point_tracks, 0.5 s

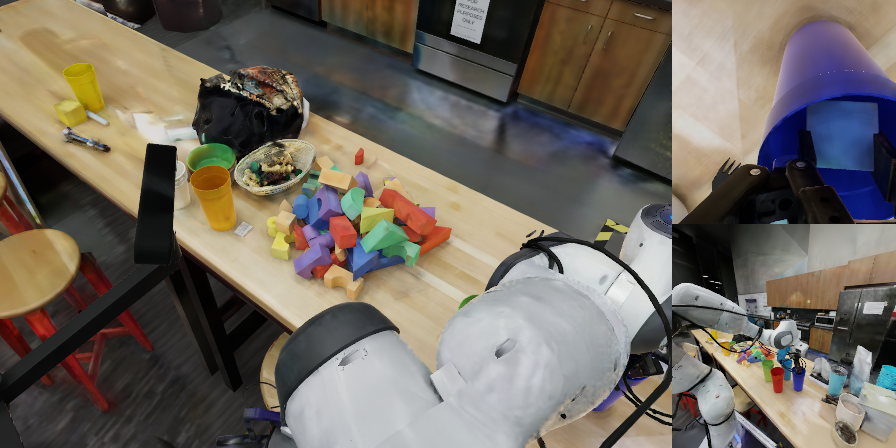R 469 222 795, 23 67 71, -4 -72 70, 34. Camera 871, -1 -68 -73
0: (636.8, 320.4, 0.710)
1: (628.9, 374.5, 0.776)
2: (613.9, 344.3, 0.814)

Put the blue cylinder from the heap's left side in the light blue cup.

0: (633.9, 322.3, 0.713)
1: (628.4, 378.7, 0.776)
2: (611.3, 342.2, 0.821)
